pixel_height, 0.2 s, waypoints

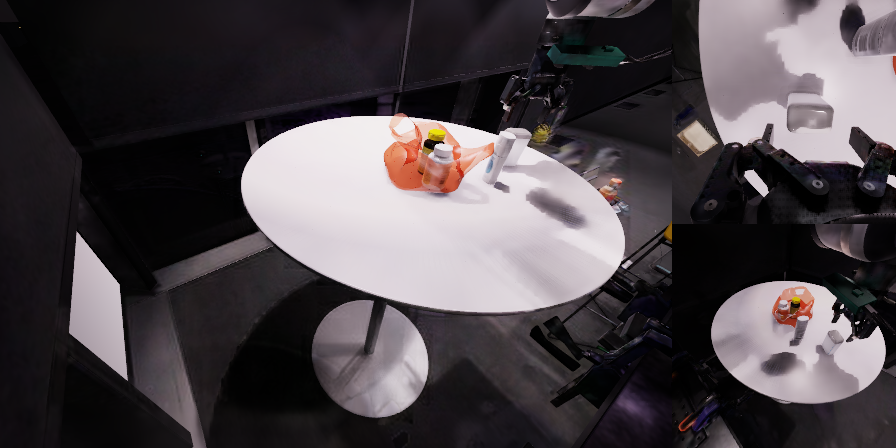R 496 216 715, 0 100 0, -100 0 2, 88. Camera 332, 2 62 78, 100 -3 0

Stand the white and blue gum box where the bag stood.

R523122118499500500500
